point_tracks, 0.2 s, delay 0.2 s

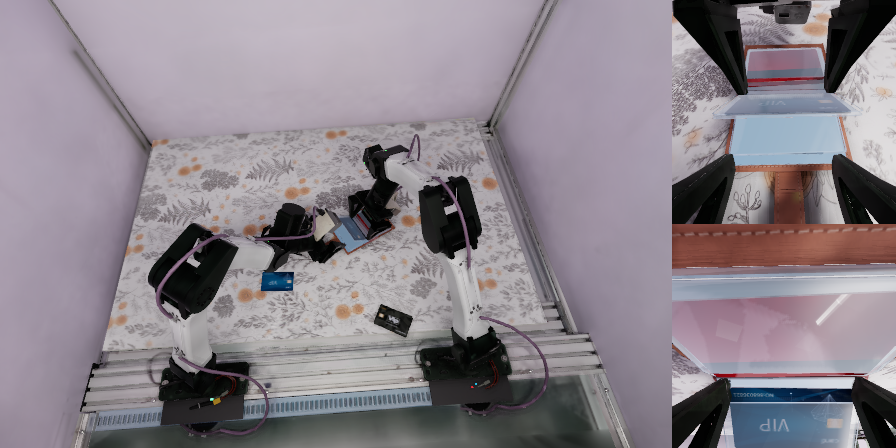R 73 3 1023, -35 66 66, 52 73 -45, 84. L -3 33 997, 73 -9 67, 50 74 -45, 70. Camera 912, -2 -49 -87
0: (380.0, 194.8, 0.944)
1: (351.8, 212.2, 1.047)
2: (372.0, 238.8, 1.000)
10: (300.2, 241.0, 0.916)
11: (343.3, 248.5, 0.976)
12: (326.9, 223.9, 1.017)

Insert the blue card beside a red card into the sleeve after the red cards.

0: (380.6, 193.5, 0.941)
1: (353.2, 212.0, 1.040)
2: (370.4, 235.4, 1.001)
10: (300.4, 241.1, 0.917)
11: (343.5, 248.5, 0.977)
12: (327.3, 224.0, 1.018)
